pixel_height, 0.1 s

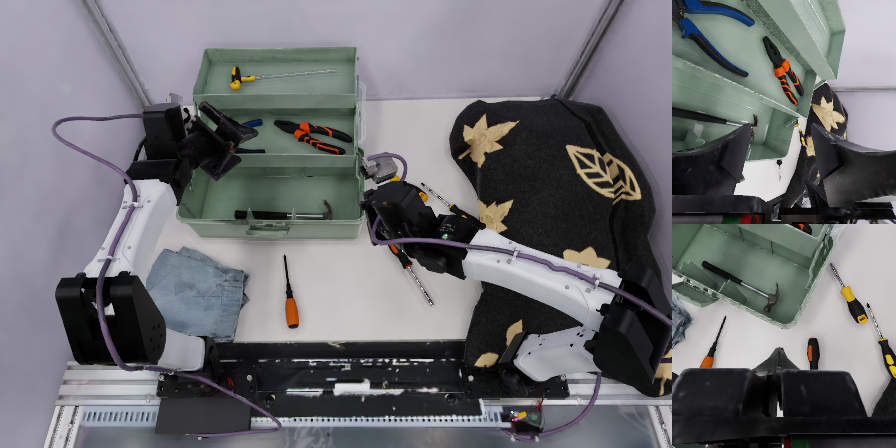R 39 748 446, -39 54 74, 90 5 44, 0. L -218 690 590, 33 50 80, 59 -77 23, 72. Camera 948, -3 86 50, 100 4 0

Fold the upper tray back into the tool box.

R351222179494532541500 L255132276500464461512
